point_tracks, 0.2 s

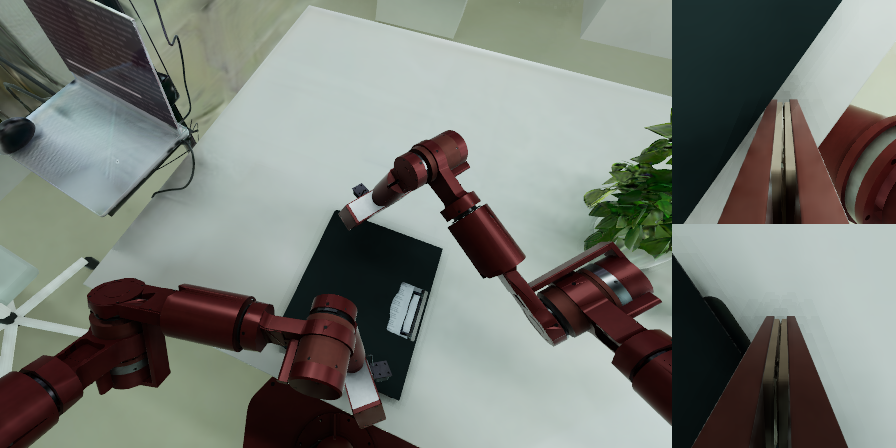R 62 -24 763, -18 20 96, 83 -49 26, 0. L 53 311 588, 20 71 67, 26 62 -74, 0. Base. Head 0 62. Camera 690, 0 -47 -88
0: (377.5, 200.1, 0.648)
1: (358.6, 215.8, 0.761)
2: (365.4, 211.7, 0.766)
10: (354.3, 366.5, 0.507)
11: (366.5, 398.9, 0.581)
12: (362.9, 387.9, 0.596)
base: (0.000, 0.000, 0.000)
head: (0.000, 1.081)

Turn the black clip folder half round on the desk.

0: (370.7, 201.1, 0.647)
1: (351.9, 215.6, 0.760)
2: (358.6, 211.3, 0.766)
10: (362.6, 364.9, 0.510)
11: (375.1, 397.8, 0.582)
12: (371.3, 386.9, 0.597)
